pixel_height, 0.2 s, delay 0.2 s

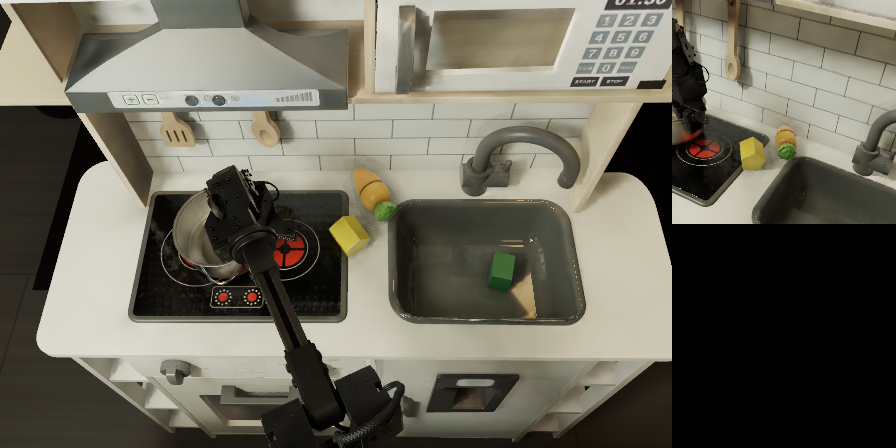R -125 676 379, 7 98 19, -96 1 30, 8. Camera 727, -4 86 50, 100 5 0

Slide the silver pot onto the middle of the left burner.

R259234059500498500492
